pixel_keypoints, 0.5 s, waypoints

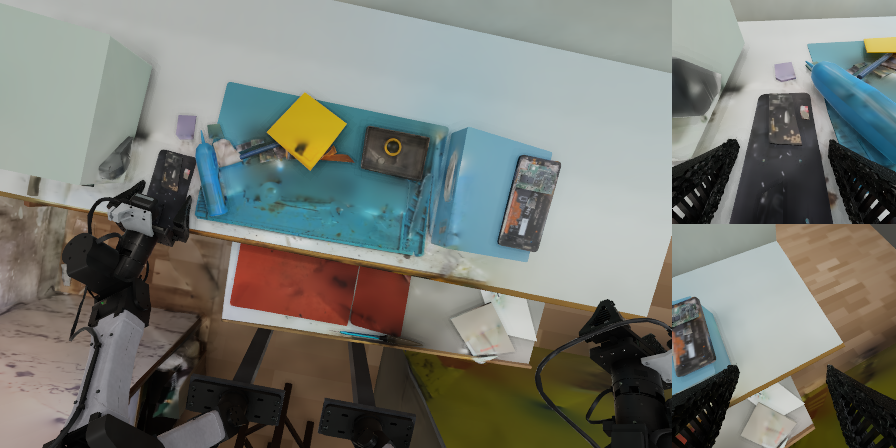R 466 160 642, 39 -60 70, 79 61 9, 93. L -337 -59 789, 26 -86 44, 95 31 5, 94. Camera 806, 1 12 -99

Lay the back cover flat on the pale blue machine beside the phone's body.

R799748499762616499816680499 L301534503358468504303441506
